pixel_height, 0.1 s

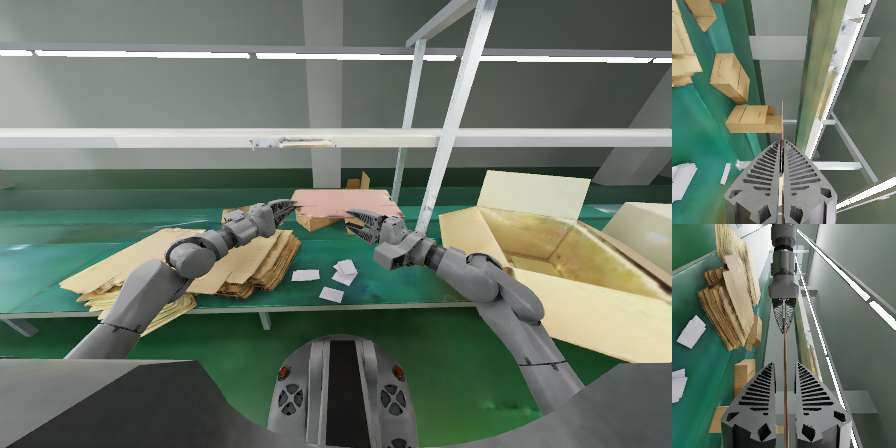R 46 284 512, -71 -1 70, 1 -100 0, 36. L -149 283 616, 53 0 85, -1 -100 0, 3. Base. Head 0 30. Camera 609, 0 51 86, 100 0 0

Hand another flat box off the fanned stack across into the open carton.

R349218325500500500499 L293204326500500500497 B500500500 E500499
